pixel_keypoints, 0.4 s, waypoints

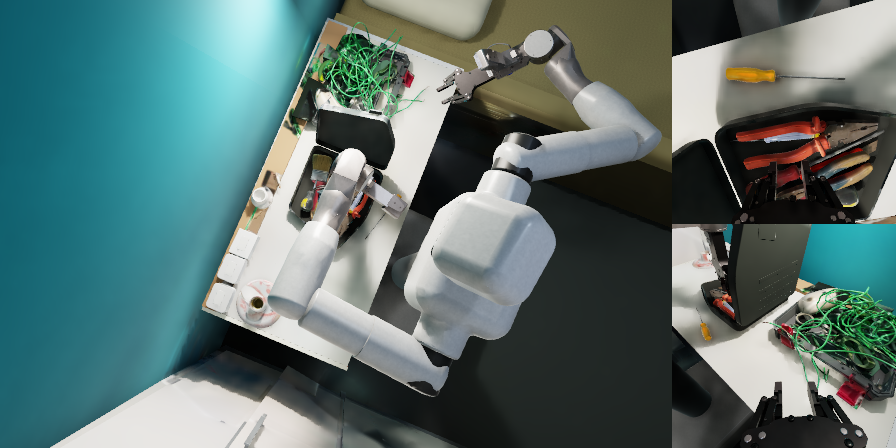R 296 -354 1311, -82 35 46, -33 -94 11, 30. L 55 -88 1338, 5 16 99, -56 82 -10, 29. Camera 1397, 0 -12 -99

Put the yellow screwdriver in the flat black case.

R649276500609318500605298500 L524446502530475499532445500
